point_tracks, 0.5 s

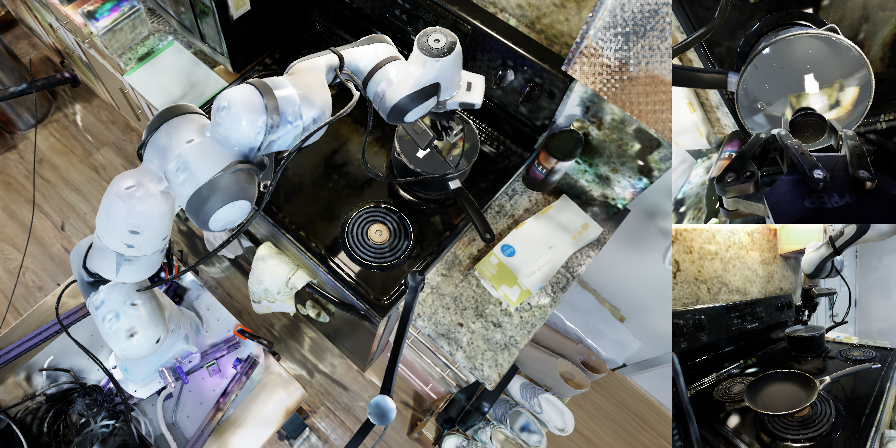R 246 -222 1179, 22 26 94, -55 -76 34, 53. Camera 1190, 0 -42 -91
0: (439.8, 104.3, 1.066)
1: (450.8, 140.0, 1.167)
2: (431.5, 118.2, 1.191)

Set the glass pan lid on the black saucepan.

0: (439.6, 104.9, 1.065)
1: (445.2, 135.0, 1.172)
2: (436.6, 125.2, 1.184)
